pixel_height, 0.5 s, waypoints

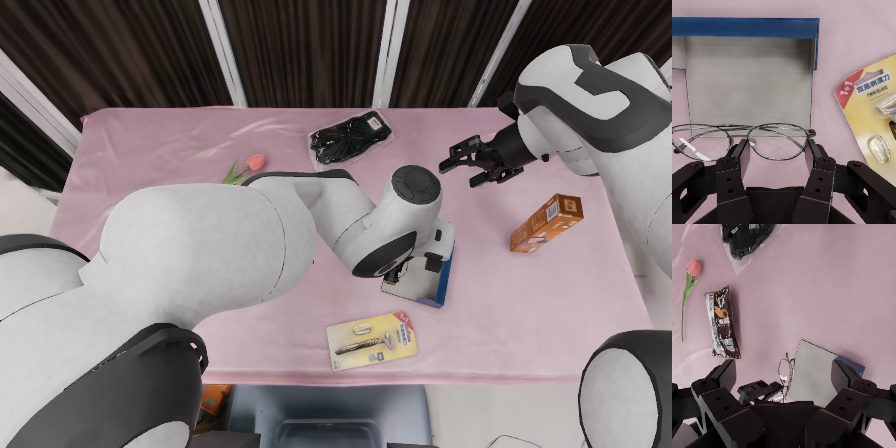R 255 652 391, -55 84 1, 84 55 -3, 85. L 138 781 249, 6 100 -3, -29 -1 -96, 50. Camera 866, 2 92 40, 100 -2 0

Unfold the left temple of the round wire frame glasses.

R458176214500500500499 L360267113495498485460
